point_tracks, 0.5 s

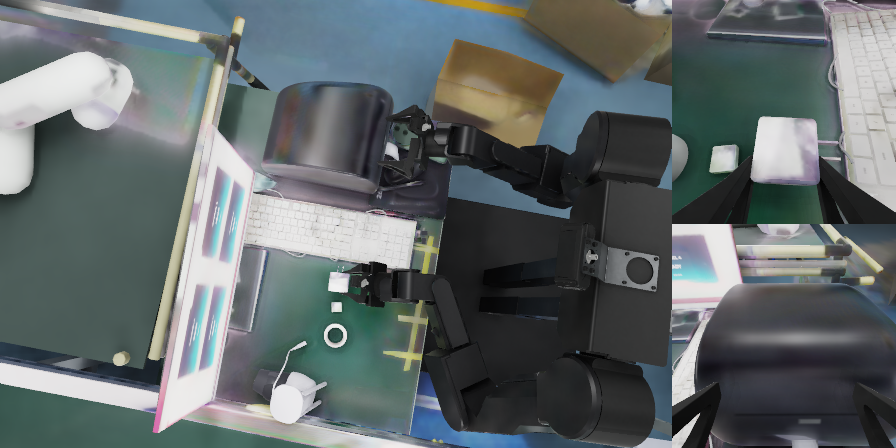R 112 -181 1097, -91 -11 40, 19 -97 17, 99. L 25 142 1207, -82 3 57, 8 -98 16, 45. Camera 1260, 1 -15 -99
0: (441.9, 143.9, 1.049)
1: (382.4, 167.0, 1.087)
2: (392.1, 115.8, 1.107)
10: (390.8, 285.3, 1.139)
11: (347.5, 269.6, 1.213)
12: (345.5, 296.9, 1.202)

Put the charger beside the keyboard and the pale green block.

10: (393.6, 286.9, 1.158)
11: (350.5, 280.5, 1.228)
12: (349.9, 288.7, 1.226)
